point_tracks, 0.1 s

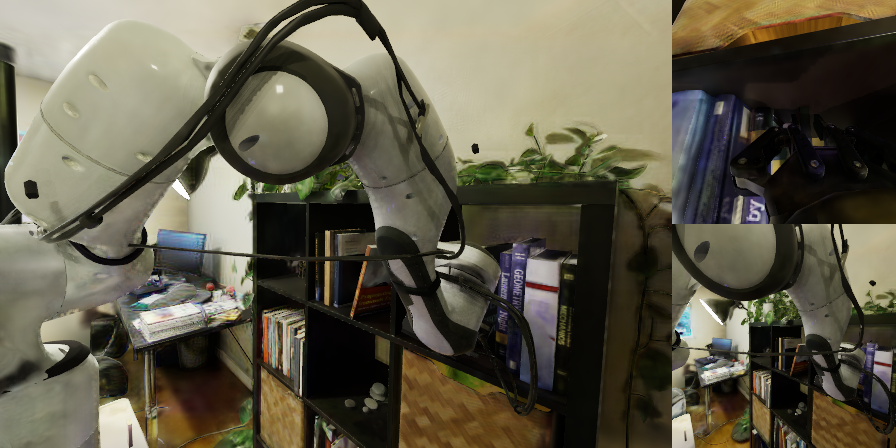R 326 264 659, 60 67 44, -54 -7 84, 30. Camera 327, 2 -100 -7
0: (453.1, 309.1, 0.606)
1: (484.7, 340.6, 0.638)
2: (464.6, 332.0, 0.680)

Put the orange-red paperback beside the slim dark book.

0: (444.9, 306.5, 0.586)
1: (477.9, 339.7, 0.617)
2: (457.6, 331.0, 0.659)
